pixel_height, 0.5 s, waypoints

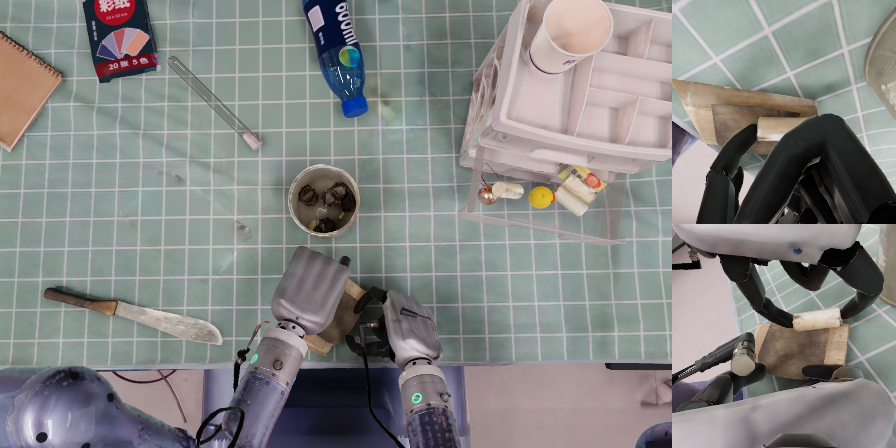R 11 769 -67, -82 57 1, 29 39 87, 35, tips 1 94 120, -12 124 145, -13 78 80, -33 85 79, -50 86 72. L -30 765 -15, 31 94 -13, 43 -2 90, 48, tips 17 90 125, 35 130 145, 29 86 80, 43 86 70, 61 88 61. Camera 801, -2 99 11, 100 2 0

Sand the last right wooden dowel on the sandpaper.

R356326028498500499507i500500500 L339302035497501498452t500500500i500500500l500500500
